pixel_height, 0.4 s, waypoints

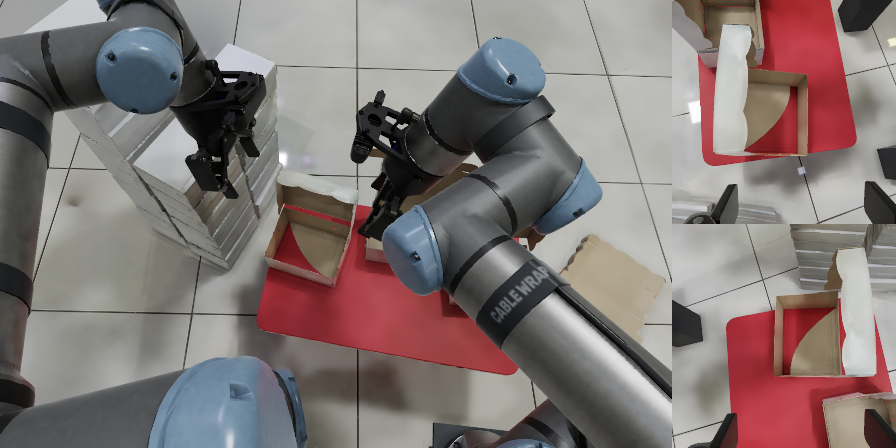R 65 628 325, -36 93 -3, 28 14 95, 88. L -133 631 386, 29 93 -23, -28 -15 -95, 87. Camera 886, 2 90 43, 100 -2 0

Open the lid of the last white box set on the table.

done
